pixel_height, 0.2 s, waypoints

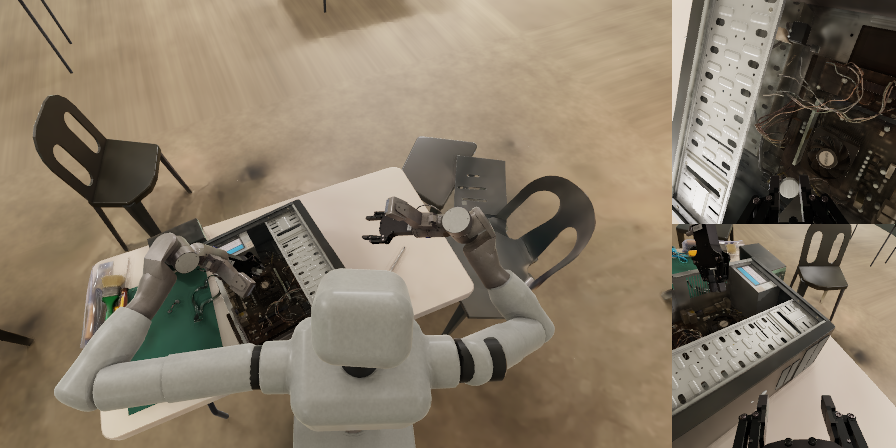R 72 907 550, -82 50 28, 20 -20 96, 50. L -253 1019 474, 53 83 17, -53 48 -70, 18. Camera 1217, -2 85 53, 100 2 0

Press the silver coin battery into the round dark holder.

R369228311500500500501 L265280184496511506486
